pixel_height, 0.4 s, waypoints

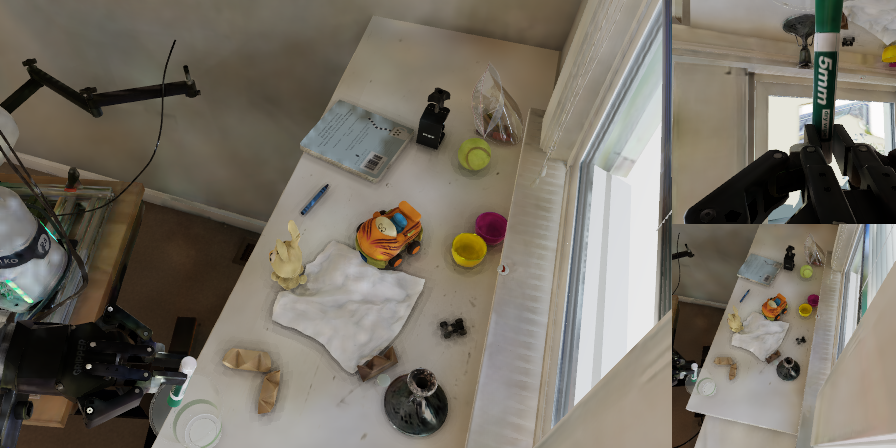R -179 596 242, 92 39 6, -7 0 100, 16. Camera 822, 0 80 60, 100 0 0

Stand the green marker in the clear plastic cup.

R191397148500500502484
